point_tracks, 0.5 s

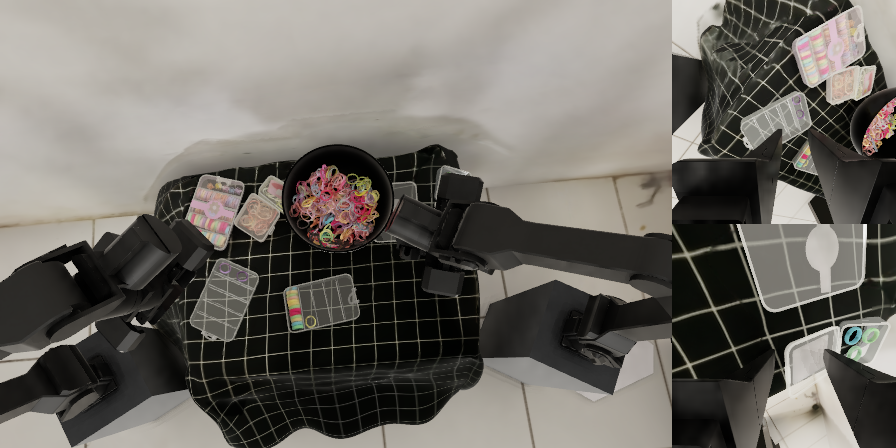R 184 8 833, 8 -12 99, 16 -98 -13, 43. L -220 84 713, 24 3 97, 64 -75 -13, 24. Camera 829, 0 -27 -96
0: (457.1, 239.7, 0.714)
1: (441.8, 247.0, 0.837)
2: (449.0, 210.3, 0.829)
10: (130.2, 290.2, 0.597)
11: (192.9, 270.6, 0.710)
12: (174.6, 293.2, 0.716)

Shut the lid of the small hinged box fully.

0: (457.1, 238.1, 0.715)
1: (441.8, 245.9, 0.838)
2: (449.0, 209.0, 0.829)
10: (96.3, 305.5, 0.577)
11: (172.6, 276.4, 0.684)
12: (156.4, 299.1, 0.695)
